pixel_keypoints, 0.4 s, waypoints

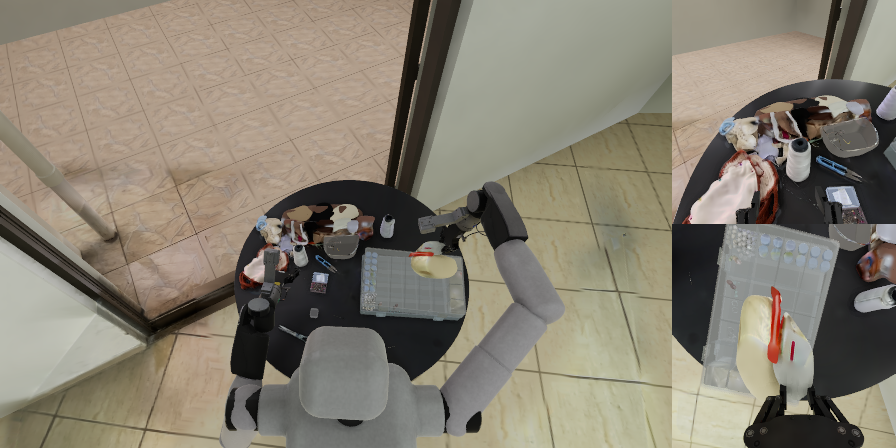R 350 72 1268, -20 52 83, -10 -85 51, 23. L -177 150 1326, 13 -40 91, 99 12 -9, 70. Camera 1327, -1 -53 -85

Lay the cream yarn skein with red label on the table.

R625493488606519500607512489
